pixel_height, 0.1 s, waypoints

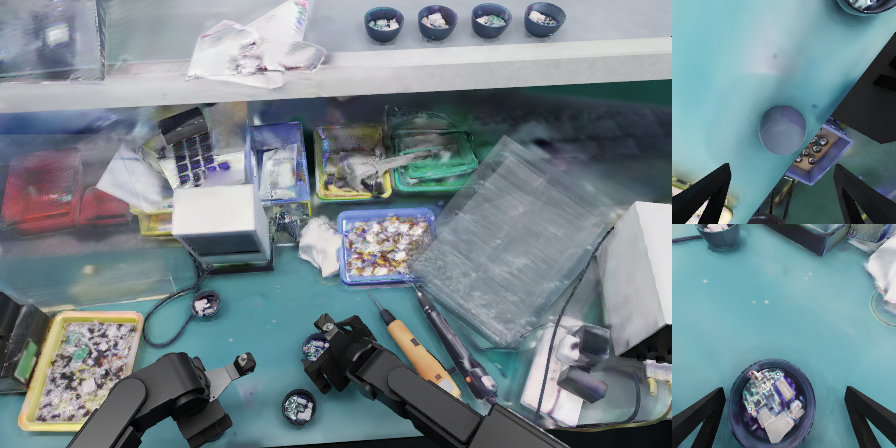R -24 905 309, -56 66 51, 67 -1 74, 92. L -218 845 178, 0 100 0, 55 0 -84, 77. Camera 940, 0 84 54, 100 0 0

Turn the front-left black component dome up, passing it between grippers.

R321346035499498501501 L205411094501499499501
